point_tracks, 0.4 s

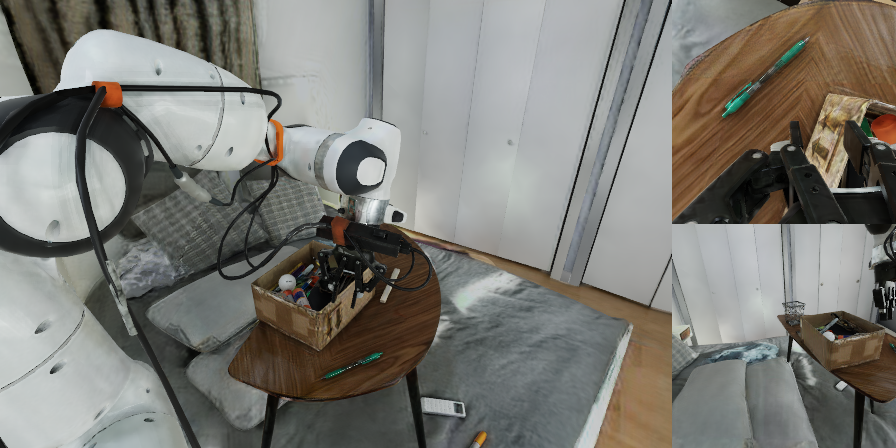R 17 151 713, -18 95 24, -95 -23 19, 37. Camera 590, -5 -89 -45
0: (356.0, 243.1, 0.683)
1: (357.8, 302.9, 0.707)
2: (330.8, 295.2, 0.718)

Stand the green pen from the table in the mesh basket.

0: (377.7, 260.8, 0.689)
1: (371.9, 322.8, 0.696)
2: (348.5, 309.4, 0.726)
